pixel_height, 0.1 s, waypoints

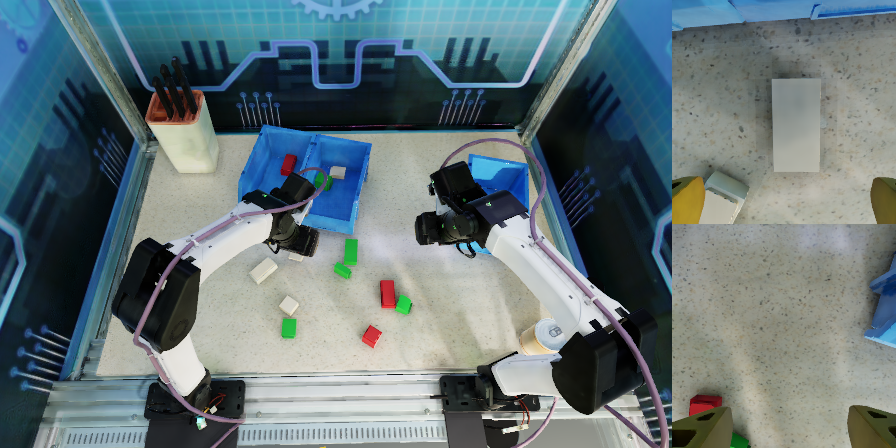R 220 738 423, -4 91 42, 99 0 11, 54. L -99 831 446, 6 96 28, 96 3 -29, 74. Camera 918, 0 86 51, 100 -1 0

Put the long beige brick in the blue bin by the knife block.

R437232180500499500500 L292247077496501499501
